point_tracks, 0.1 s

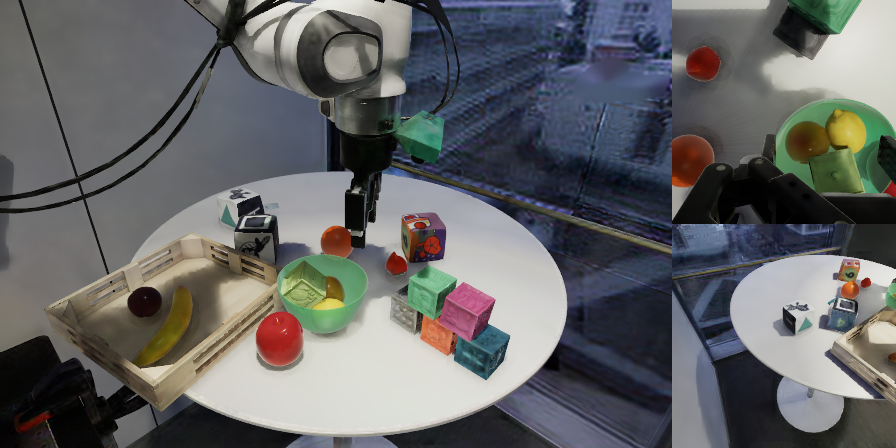R 43 13 647, 1 86 50, -26 49 -83, 76. Camera 494, 0 -88 -48
0: (365.5, 160.0, 0.587)
1: (369.3, 217.7, 0.687)
2: (356.6, 248.4, 0.607)

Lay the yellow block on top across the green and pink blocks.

0: (311.5, 163.3, 0.577)
1: (315.2, 219.6, 0.680)
2: (312.1, 253.3, 0.598)
